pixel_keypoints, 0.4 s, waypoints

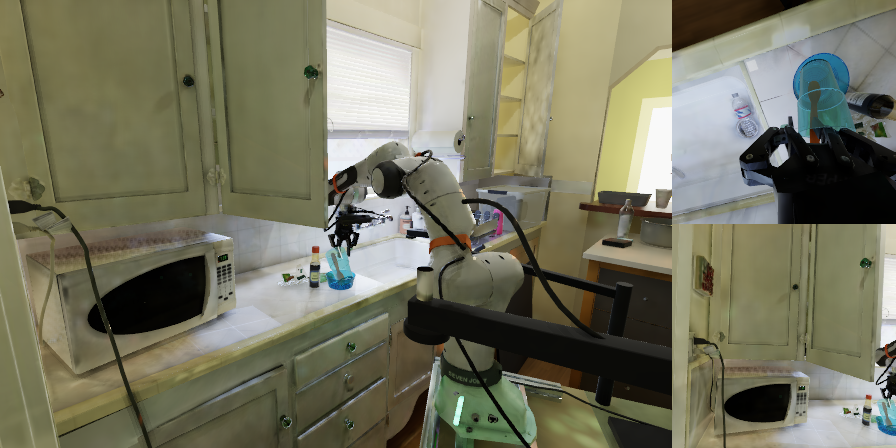R 33 128 1449, 0 99 17, -90 7 -42, 40. Camera 549, 0 -98 -21

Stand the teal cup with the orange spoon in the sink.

R508503506513544504502546508
